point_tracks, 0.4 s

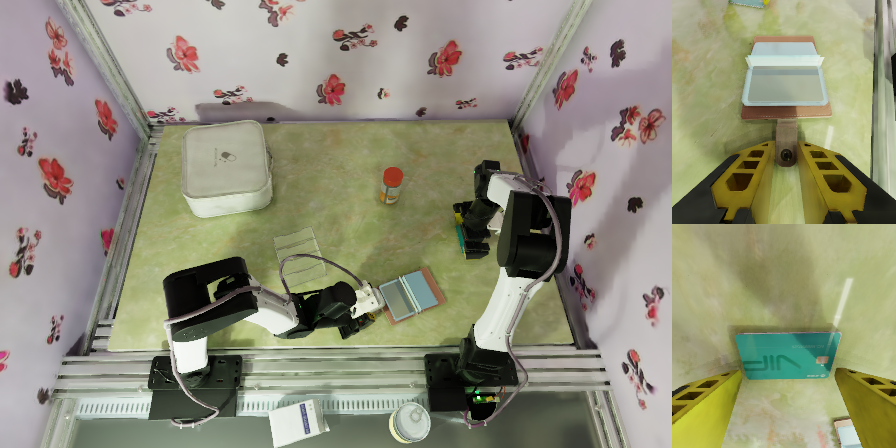R 340 35 1085, -6 50 86, 8 86 -50, 92. L 77 210 987, 70 9 71, 36 81 -47, 20. Camera 972, 0 -50 -87
0: (480.3, 213.6, 0.982)
1: (459.2, 219.2, 1.113)
2: (468.9, 256.3, 1.057)
10: (332.8, 314.2, 0.902)
11: (371.2, 318.6, 0.977)
12: (364.6, 303.6, 0.996)

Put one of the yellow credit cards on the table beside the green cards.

0: (482.8, 211.2, 0.952)
1: (460.5, 217.6, 1.084)
2: (471.0, 255.8, 1.026)
10: (332.8, 314.2, 0.902)
11: (371.0, 317.8, 0.978)
12: (365.0, 304.2, 0.995)
